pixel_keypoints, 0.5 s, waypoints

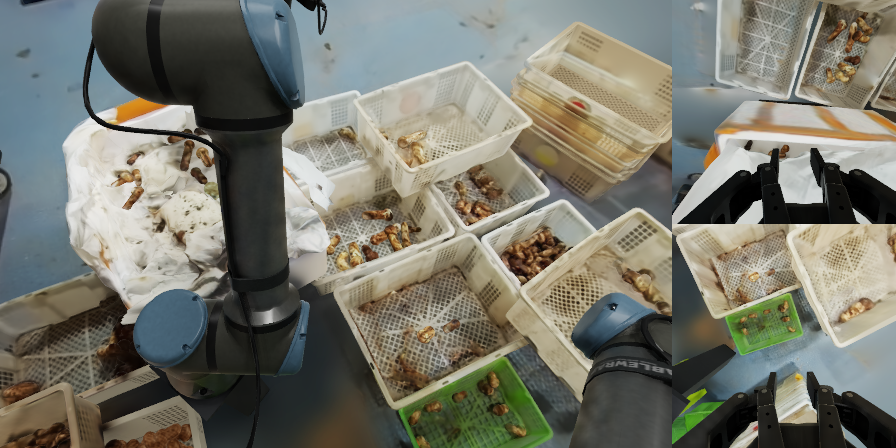R 466 286 621, 0 52 85, 100 -7 4, 40. L -164 -394 974, -21 63 75, 61 68 -40, 40. Camera 1250, 0 -52 -85

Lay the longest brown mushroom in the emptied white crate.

R854757500778778500818773500 L416167484420255485406236485
